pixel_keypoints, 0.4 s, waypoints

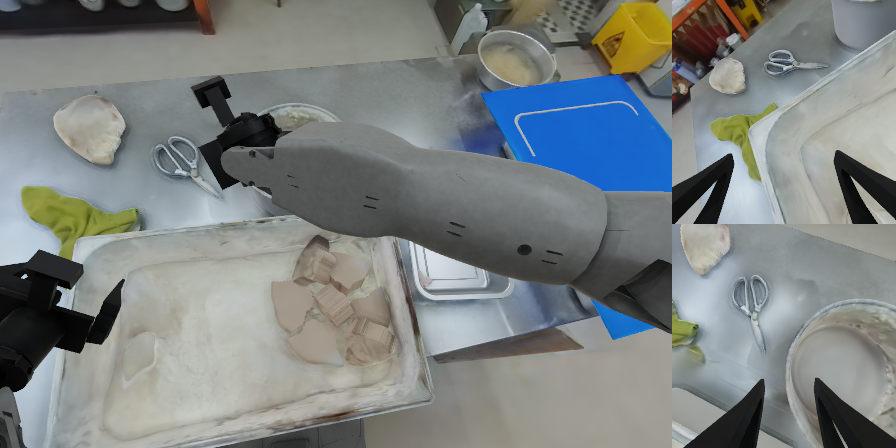R -166 -117 533, -39 -19 90, 84 -48 26, 44. L -358 74 451, -9 -49 87, 84 43 33, 89. Camera 663, 8 -38 -92

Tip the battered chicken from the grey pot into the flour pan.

done
